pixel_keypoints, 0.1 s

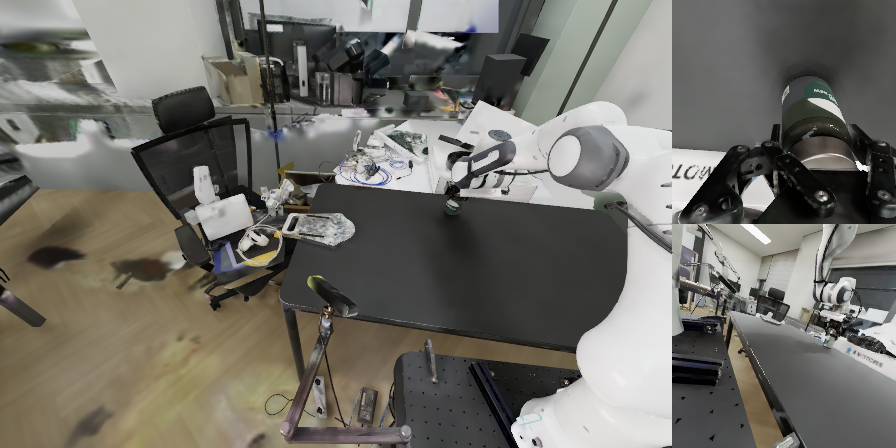R 499 -107 1142, 0 48 88, -100 -4 2, 64. Camera 757, 1 -75 -66

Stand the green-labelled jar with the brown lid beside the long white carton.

R631438507624464507614463506
